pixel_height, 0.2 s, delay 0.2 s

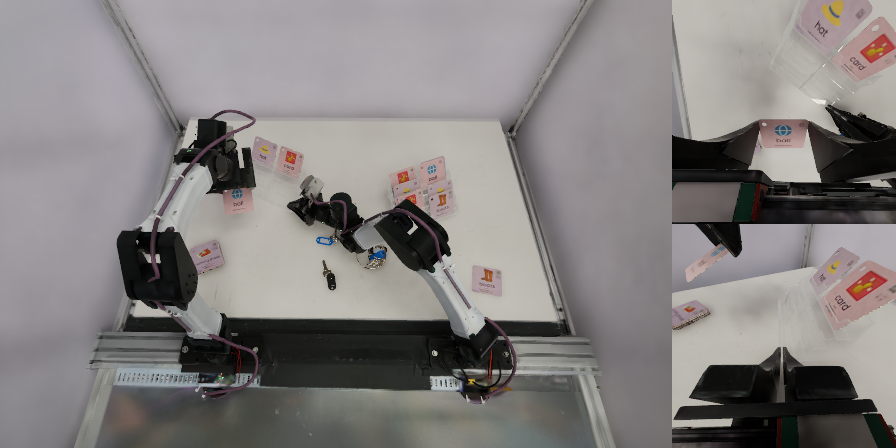R -139 902 589, -88 5 47, 47 -2 88, 0. L -275 793 578, -2 85 53, 99 -6 13, 78. Camera 941, -1 87 50, 100 1 0

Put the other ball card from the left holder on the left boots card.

R291210023496499496500 L201228095474474499495
